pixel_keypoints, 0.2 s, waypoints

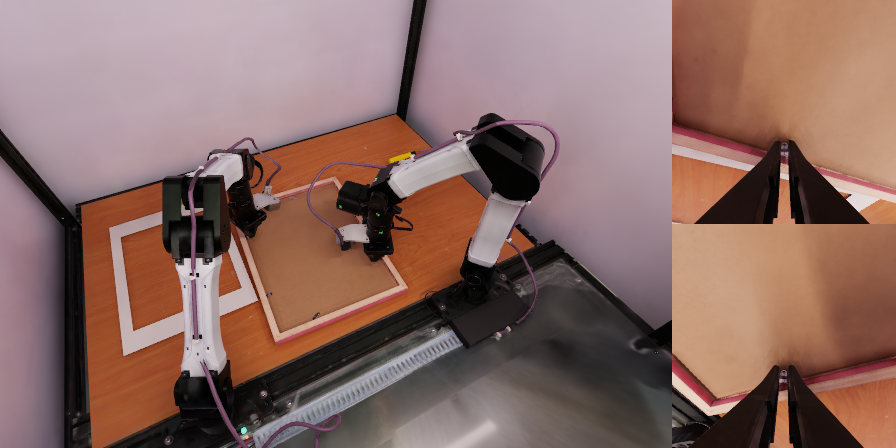R 98 82 928, -1 65 76, -4 -76 65, 8. L -232 24 979, -1 66 75, 72 52 -45, 7. Camera 782, 0 -65 -76

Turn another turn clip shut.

R544502500540552503537543497 L405466501416517501413510500
